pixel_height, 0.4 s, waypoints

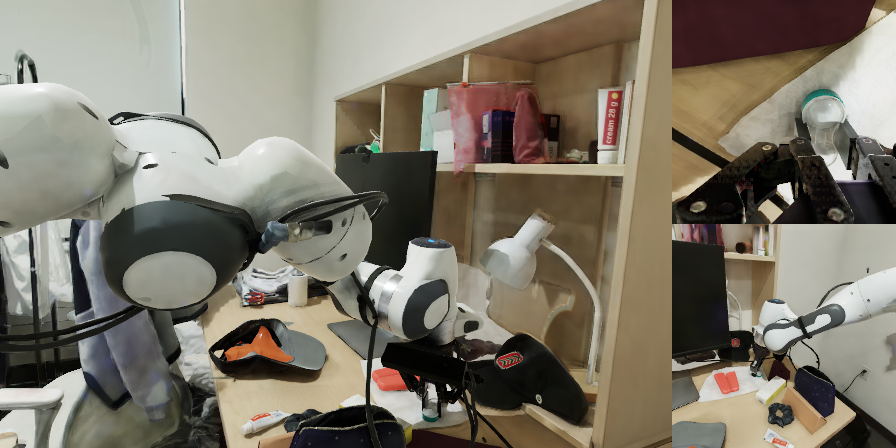R 198 455 725, 11 98 19, -87 0 49, 25. Camera 472, 0 14 99, 100 -2 0

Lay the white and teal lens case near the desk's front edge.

R432392049500502500490
